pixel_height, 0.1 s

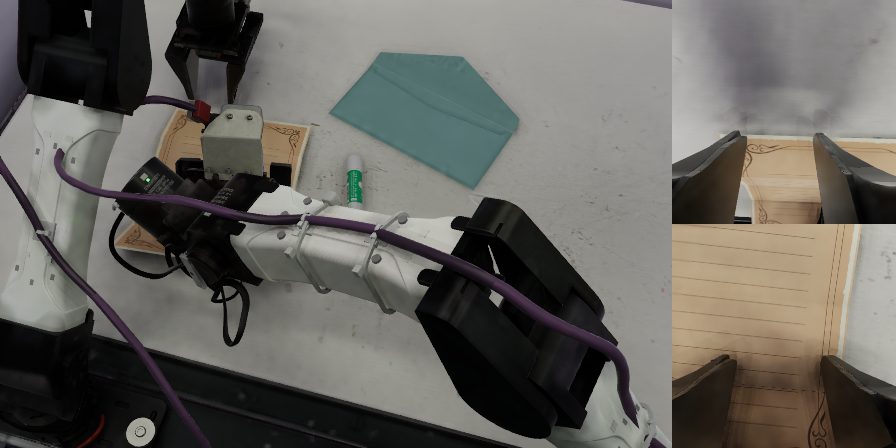R -105 678 418, 5 63 78, 100 0 -7, 59. L -161 680 621, -4 100 -5, 99 3 -17, 46. Camera 702, 0 86 52, 100 0 0

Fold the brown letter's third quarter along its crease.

R245225013500500500499 L216096010499500499499
